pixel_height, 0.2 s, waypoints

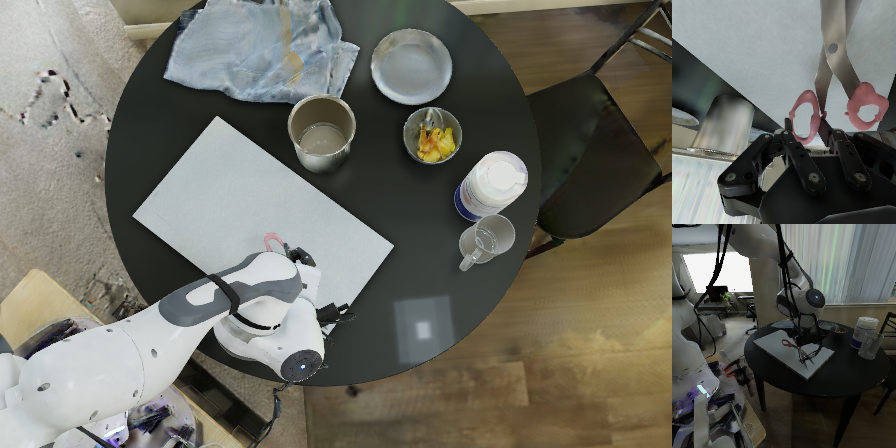R -121 1190 173, -19 75 64, -90 13 -42, 39. Camera 1327, 0 98 19, 100 0 0

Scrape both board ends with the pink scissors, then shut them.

R279259138504502500461
